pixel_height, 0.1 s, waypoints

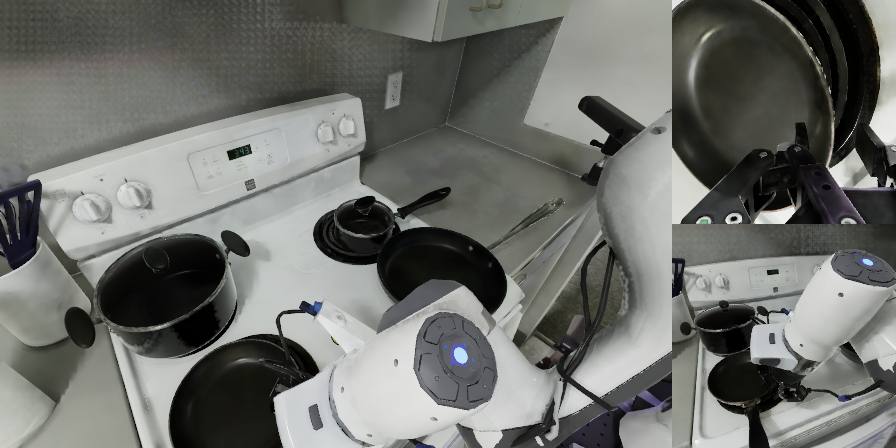R -58 536 178, -44 88 17, 82 47 -31, 41. Camera 589, 0 64 76, 100 0 0

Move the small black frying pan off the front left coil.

R293423047500499500501
